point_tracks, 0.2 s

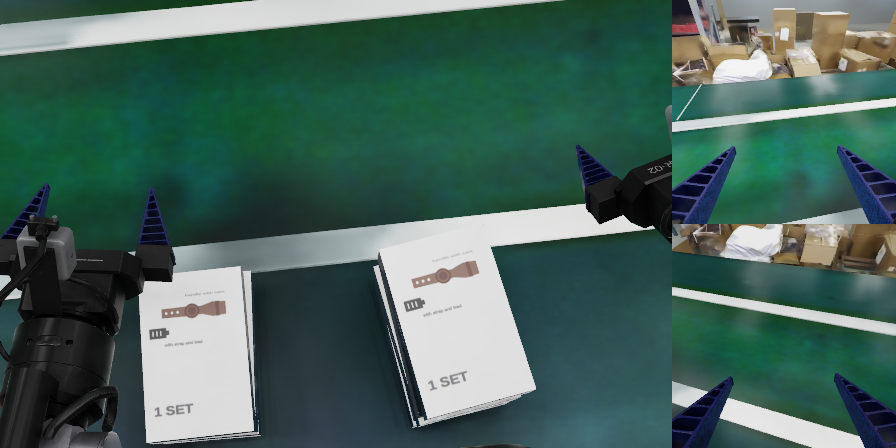R 293 -91 937, -31 -60 74, 93 -36 10, 103. L -236 -29 928, 4 -86 50, 100 4 -2, 103. Camera 1079, 0 -27 -96
0: (701.1, 203.5, 0.848)
1: (573.6, 155.1, 0.931)
2: (684.1, 111.7, 0.943)
10: (75.8, 304.5, 0.868)
11: (159.8, 197.0, 0.927)
12: (36.0, 192.2, 0.929)

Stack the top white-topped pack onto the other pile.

0: (701.9, 205.0, 0.847)
1: (573.0, 157.7, 0.929)
2: (682.8, 113.9, 0.943)
10: (73.8, 306.0, 0.867)
11: (159.4, 199.8, 0.928)
12: (35.9, 194.2, 0.930)
